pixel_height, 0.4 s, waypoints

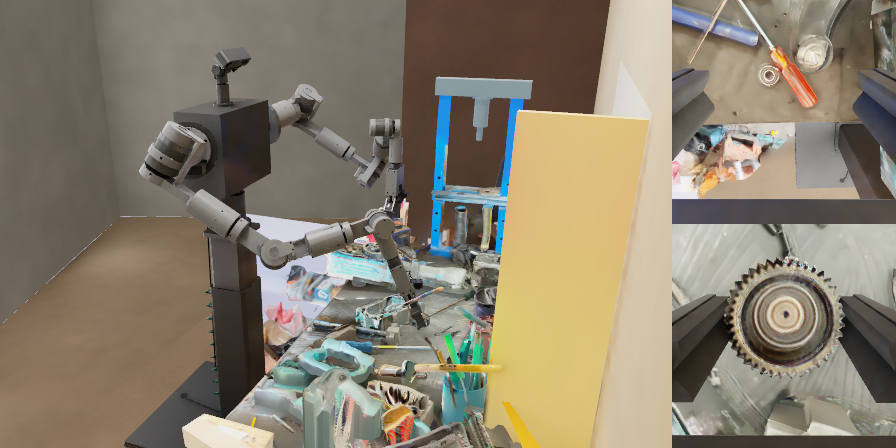R 248 867 1561, 40 91 3, 4 1 -100, 57. L 211 734 2047, 0 100 1, -37 1 -93, 73. Camera 925, 0 34 94, 100 0 0

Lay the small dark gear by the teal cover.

R419324038500500500460 L393221191500500500501
